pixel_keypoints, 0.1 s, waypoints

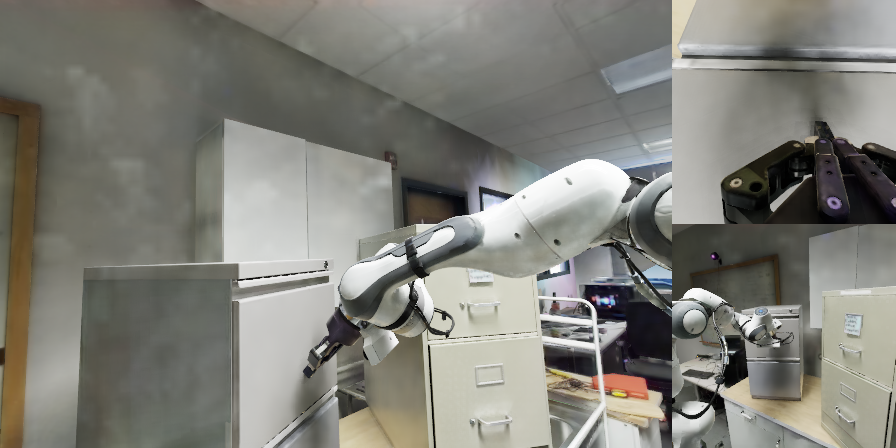R -59 326 727, -58 79 20, -43 -8 -90, 0. Camera 683, -3 -99 10

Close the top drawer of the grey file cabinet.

R515653500485708505480713497
